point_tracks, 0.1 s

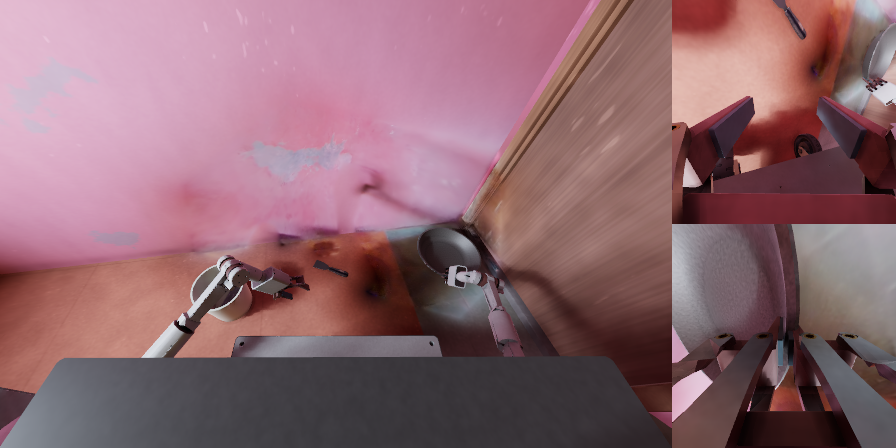R 522 249 1096, 13 20 97, -22 96 -17, 3. L -133 250 835, 48 46 75, 84 -50 -23, 69. Base. Camera 1085, -1 -64 -77
0: (454.1, 276.4, 0.980)
1: (445.1, 273.5, 1.098)
2: (444.5, 278.4, 1.094)
10: (277.5, 283.7, 0.745)
11: (309.4, 287.1, 0.825)
12: (290.0, 297.5, 0.845)
base: (0.000, 0.000, 0.000)

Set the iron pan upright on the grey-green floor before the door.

0: (453.3, 276.4, 0.981)
1: (444.3, 273.9, 1.099)
2: (443.8, 278.0, 1.095)
10: (277.5, 283.8, 0.745)
11: (309.6, 287.0, 0.825)
12: (289.9, 297.5, 0.846)
